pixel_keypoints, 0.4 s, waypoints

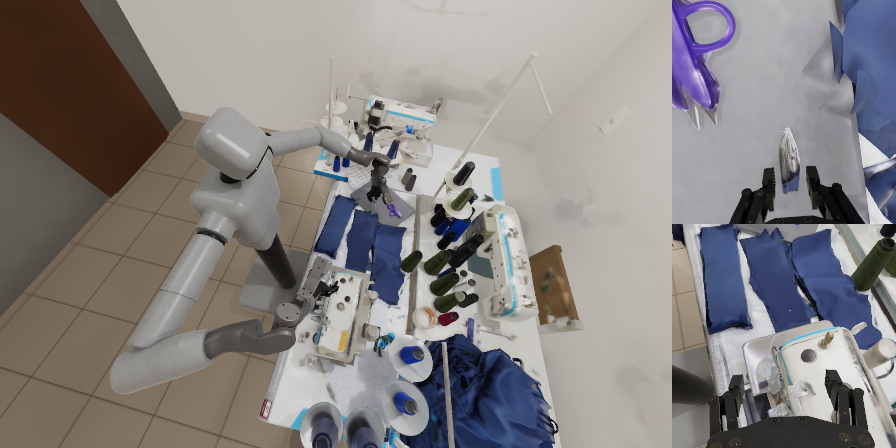R -35 184 792, 35 -21 91, 88 41 -24, 72. L 215 -141 1348, 1 54 84, -89 38 -24, 28. Camera 1129, 0 -52 -86

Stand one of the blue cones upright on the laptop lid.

R474607500477571502503592498 L534426474531458462540449467
